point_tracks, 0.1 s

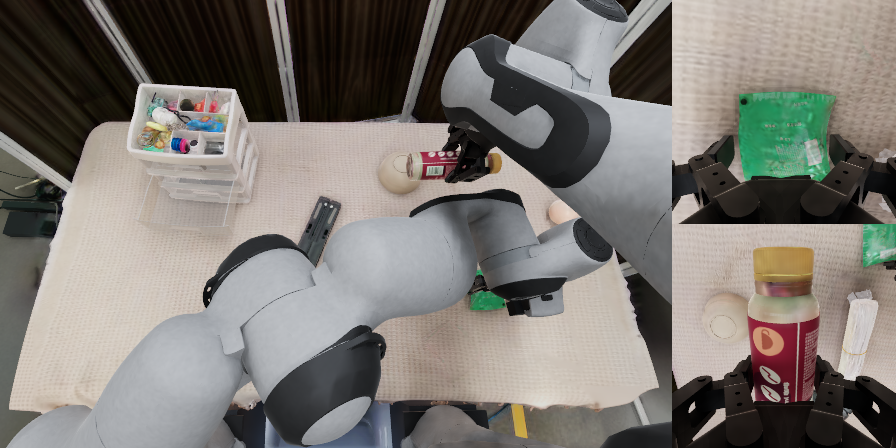R 218 -114 686, -20 38 90, 5 93 -38, 48. L 349 147 827, -8 38 92, -99 7 -12, 85. Camera 845, -1 -37 -93
0: (487.4, 124.2, 0.578)
1: (447.6, 148.8, 0.699)
2: (453.8, 179.6, 0.673)
10: (516.8, 275.0, 0.716)
11: (466.8, 290.4, 0.821)
12: (509.8, 286.1, 0.833)

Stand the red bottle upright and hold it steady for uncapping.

0: (487.3, 124.1, 0.578)
1: (449.3, 157.4, 0.692)
2: (451.9, 170.3, 0.681)
10: (514.3, 276.8, 0.720)
11: (464.7, 292.1, 0.824)
12: (507.8, 287.8, 0.836)
